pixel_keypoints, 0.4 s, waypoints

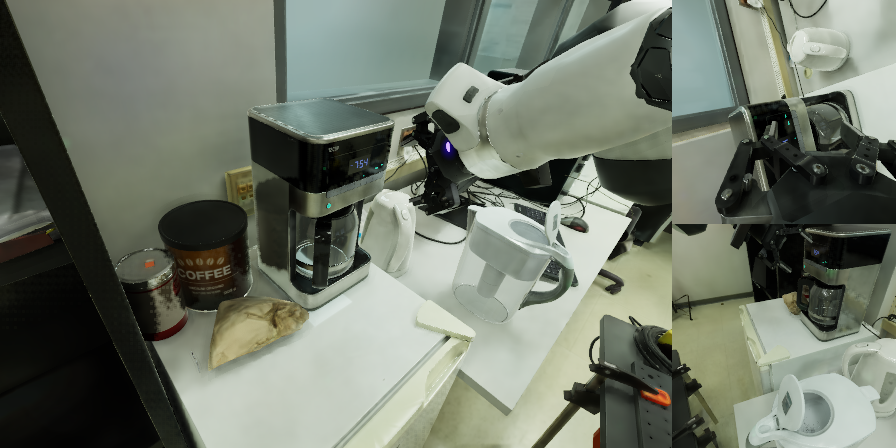R 120 -84 531, -31 7 95, 14 99 -2, 88. Camera 645, 8 -83 -55

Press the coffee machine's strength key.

R606447570561416552567503560
